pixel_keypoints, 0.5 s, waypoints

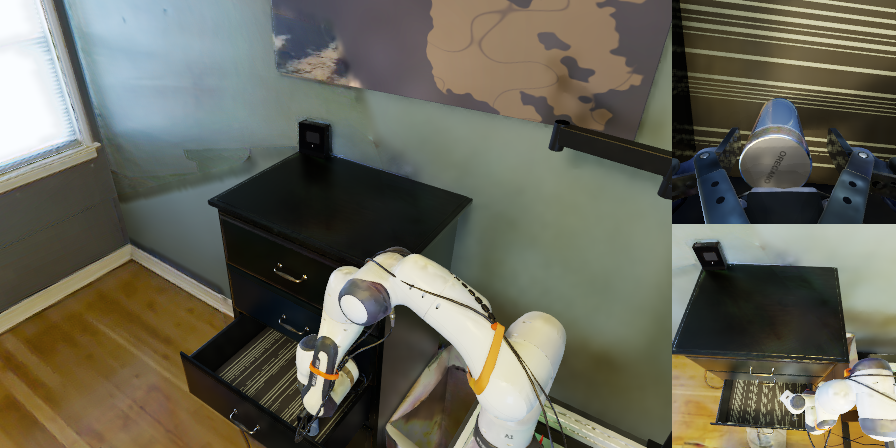R -68 610 1553, 0 84 55, 49 -48 73, 80. Camera 791, 0 -84 -55

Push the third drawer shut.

R472725454465784457485742461
